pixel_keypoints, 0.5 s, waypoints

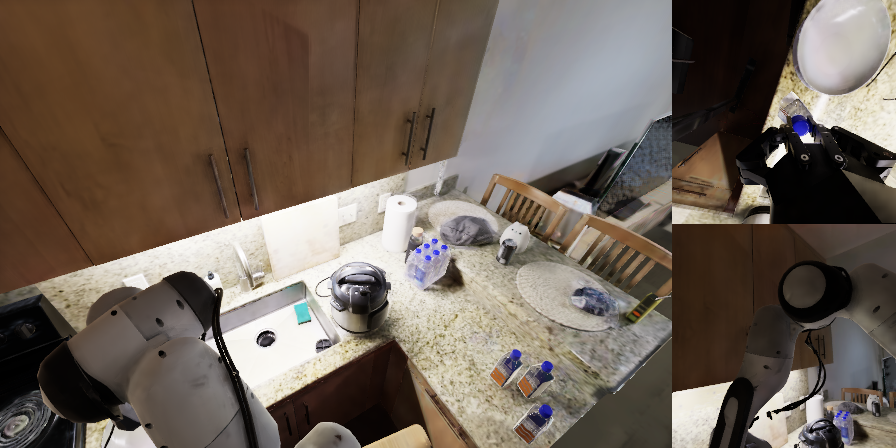R -448 539 958, -1 79 62, -76 -41 51, 31. Camera 1199, 1 -78 -62

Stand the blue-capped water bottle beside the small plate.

R344731505357761514354755497
